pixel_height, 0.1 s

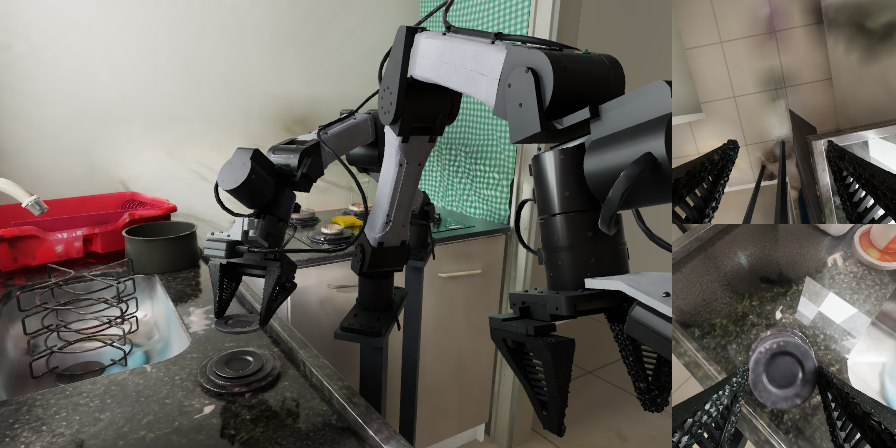R -130 269 578, -21 79 -58, -94 0 35, 68. L 201 212 298, 9 95 -31, -96 0 -29, 93. Camera 348, 0 23 97, 100 0 0

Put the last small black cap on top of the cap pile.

R241332059504505498487 L603405137500500500501
